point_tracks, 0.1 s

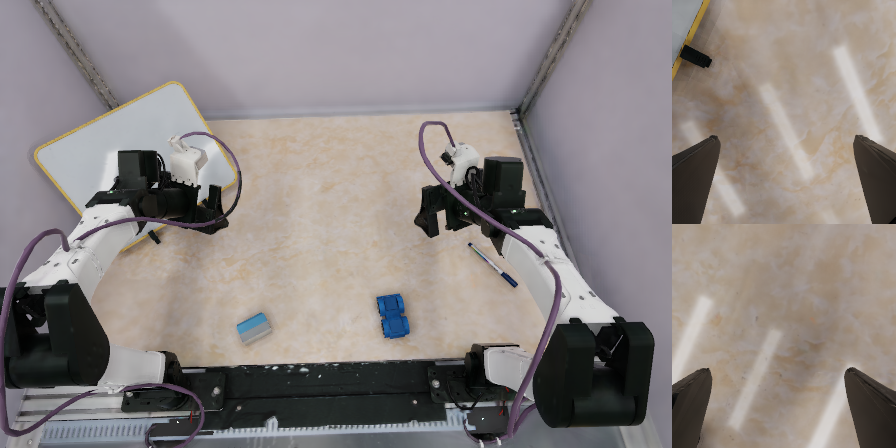R 216 -27 850, -41 -25 87, 89 -31 33, 95. L -288 -19 880, 39 -11 92, 90 26 -35, 94. Camera 874, -2 -50 -87
0: (478.1, 225.9, 0.745)
1: (415.1, 219.7, 0.831)
2: (458.5, 203.4, 0.869)
10: (163.2, 221.1, 0.770)
11: (226.6, 221.9, 0.860)
12: (185.7, 208.9, 0.900)

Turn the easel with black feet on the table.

10: (161.1, 222.7, 0.770)
11: (215.9, 219.7, 0.870)
12: (188.3, 213.1, 0.894)
